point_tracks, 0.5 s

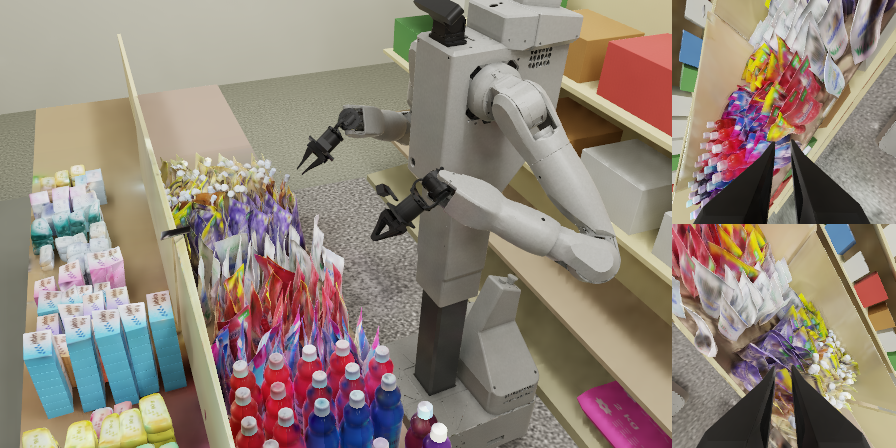R -104 -169 1984, -68 73 -5, -73 -68 -6, 19. L 106 33 1701, -73 63 27, 46 15 88, 18. Base. Camera 1298, 0 -83 -56
0: (328.7, 140.9, 1.990)
1: (306.7, 173.5, 1.985)
2: (297.4, 164.7, 1.983)
10: (411.0, 207.7, 1.668)
11: (379.2, 237.5, 1.718)
12: (373.4, 235.5, 1.684)
base: (0.000, 0.000, 0.000)

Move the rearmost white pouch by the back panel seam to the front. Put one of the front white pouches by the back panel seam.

0: (305.2, 151.6, 1.955)
1: (288.4, 188.1, 1.955)
2: (277.4, 180.6, 1.952)
10: (394.2, 209.6, 1.674)
11: (371.2, 240.0, 1.746)
12: (361.7, 239.3, 1.717)
